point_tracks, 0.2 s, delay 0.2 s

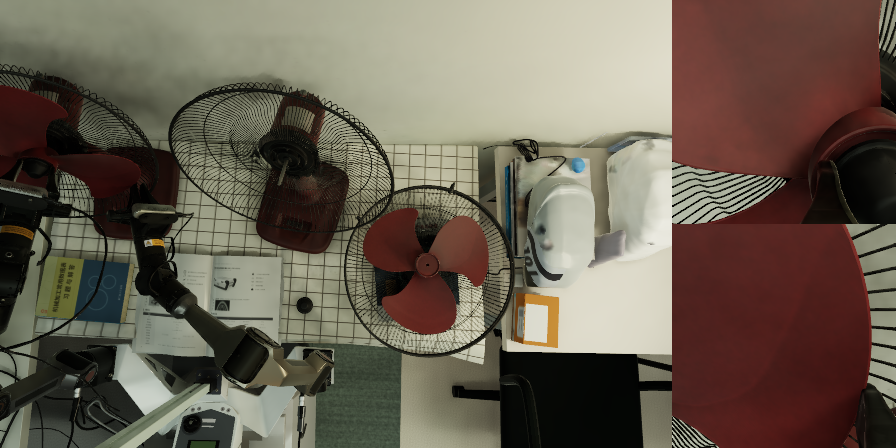R -441 -79 932, -32 -90 31, 67 2 74, 11. L -573 -102 794, -10 -87 49, 80 22 56, 44. Camera 1213, 0 -15 -99
0: (148.3, 237.4, 0.895)
1: (131.6, 188.2, 0.921)
2: (146.0, 189.3, 0.944)
10: (17.9, 225.0, 0.735)
11: (54.7, 175.2, 0.811)
12: (14.6, 165.3, 0.776)

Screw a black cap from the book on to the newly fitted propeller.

0: (148.7, 237.0, 0.893)
1: (131.6, 187.7, 0.918)
2: (146.7, 188.9, 0.943)
10: (20.3, 224.8, 0.738)
11: (45.8, 180.0, 0.823)
12: (25.4, 161.2, 0.771)
